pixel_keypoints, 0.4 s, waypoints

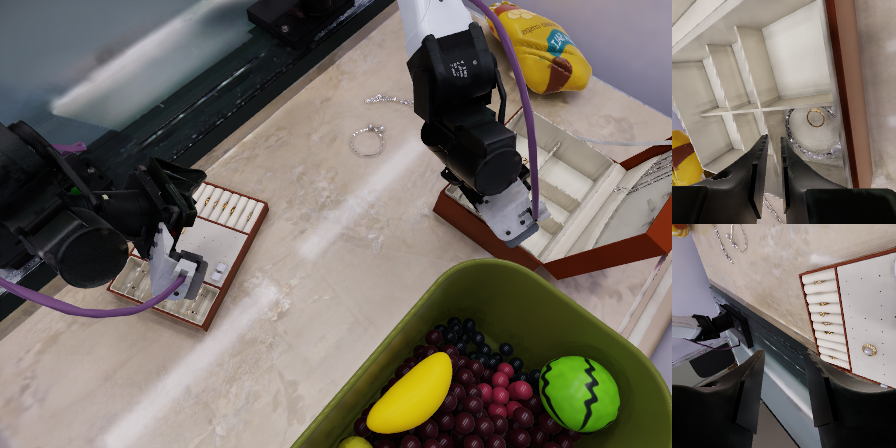R -184 -41 576, 64 -9 76, -46 75 48, 39. L 241 -56 662, 66 43 62, -71 62 32, 13. Camera 622, 0 -45 -89

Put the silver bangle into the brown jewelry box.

R263460500368424498352481502 L626348452653432459669414462
